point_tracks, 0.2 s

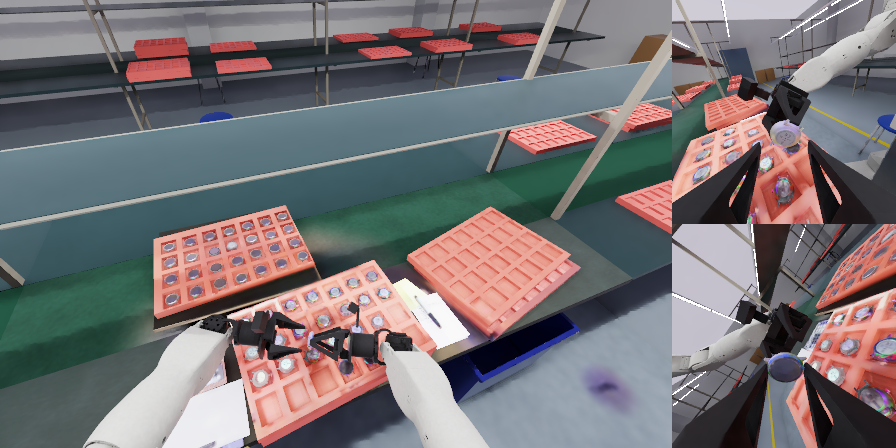R -51 293 759, -100 -9 2, 0 22 98, 42. L -93 288 760, 99 10 0, -8 77 -63, 56. Base. Camera 948, 1 -74 -68
0: (363.1, 345.4, 0.757)
1: (314.8, 342.6, 0.729)
2: (316.3, 338.6, 0.790)
10: (251.7, 333.5, 0.760)
11: (296.6, 354.0, 0.736)
12: (301.3, 323.5, 0.784)
base: (0.000, 0.000, 0.000)

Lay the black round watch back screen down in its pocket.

0: (363.0, 345.4, 0.758)
1: (314.9, 342.2, 0.735)
2: (316.1, 339.0, 0.785)
10: (257.2, 334.7, 0.761)
11: (302.3, 355.6, 0.736)
12: (306.7, 324.3, 0.785)
